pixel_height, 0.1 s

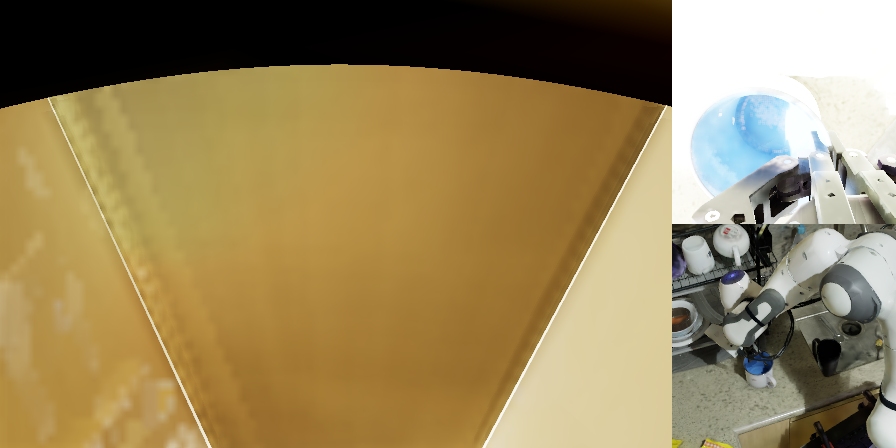R -83 1286 666, 11 99 3, -94 11 -31, 7. Camera 1510, 0 64 77, 100 0 0

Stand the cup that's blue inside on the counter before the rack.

R310398225500500500496
